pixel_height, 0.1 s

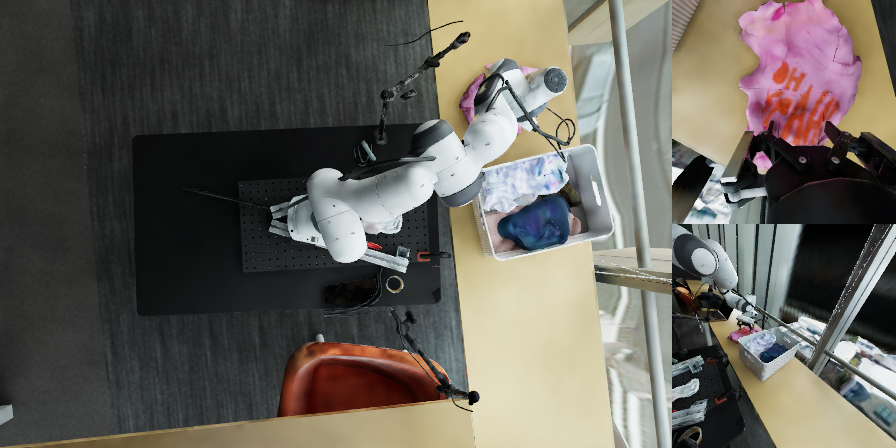R 574 1949 450, -7 99 11, -82 -12 55, 88. Camera 2008, 1 100 2, 100 -1 0

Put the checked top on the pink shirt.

R510095072500500500501
